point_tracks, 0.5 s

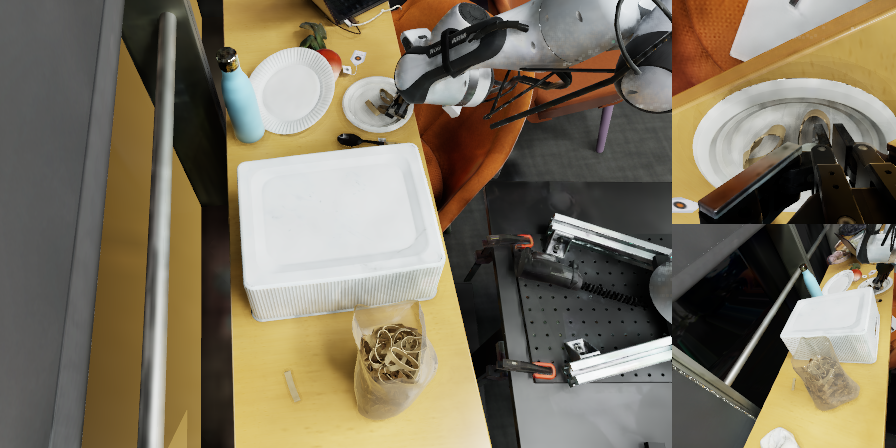R 132 -268 1238, -34 32 89, -32 85 -43, 11. Camera 1009, 0 -45 -89
0: (415.8, 83.2, 1.132)
1: (393.5, 106.3, 1.245)
2: (389.9, 116.2, 1.232)

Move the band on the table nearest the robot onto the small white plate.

0: (420.9, 72.0, 1.095)
1: (397.5, 97.1, 1.208)
2: (393.9, 107.0, 1.195)
